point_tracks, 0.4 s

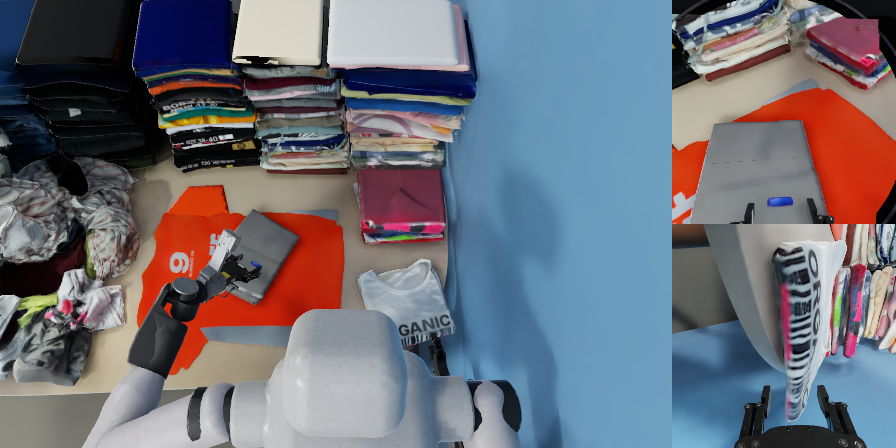R 268 332 1204, -10 -65 75, -3 -76 -65, 51. L -248 112 1234, 39 -22 90, 83 51 -23, 59. Camera 1252, 1 -43 -90
0: (445.9, 384.8, 1.113)
1: (431.9, 351.7, 1.227)
2: (434.8, 336.9, 1.180)
10: (222.1, 277.8, 1.127)
11: (259.5, 271.2, 1.225)
12: (237.5, 256.4, 1.244)

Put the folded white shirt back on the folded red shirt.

0: (442.5, 376.9, 1.132)
1: (429.0, 345.0, 1.246)
2: (431.8, 330.0, 1.199)
10: (222.1, 277.9, 1.127)
11: (259.6, 271.3, 1.225)
12: (237.4, 256.3, 1.244)
